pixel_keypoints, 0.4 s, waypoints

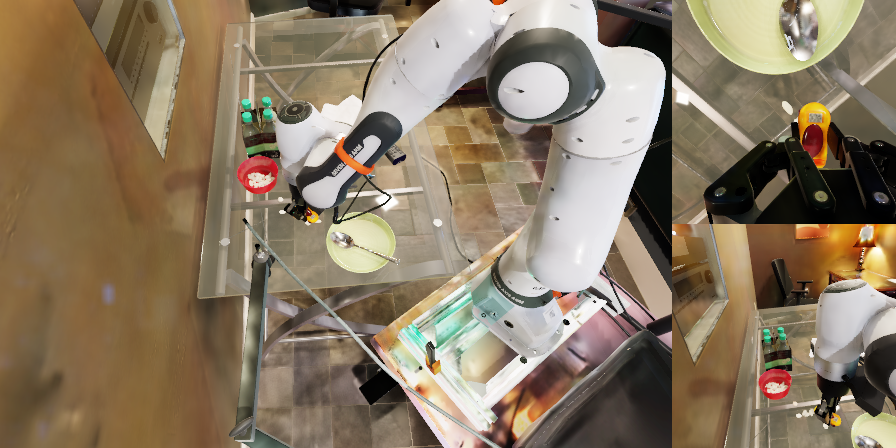R -75 -29 994, 1 53 85, -60 68 -42, 33. Camera 898, 0 -53 -85

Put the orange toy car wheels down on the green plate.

R522457490521493485518502498
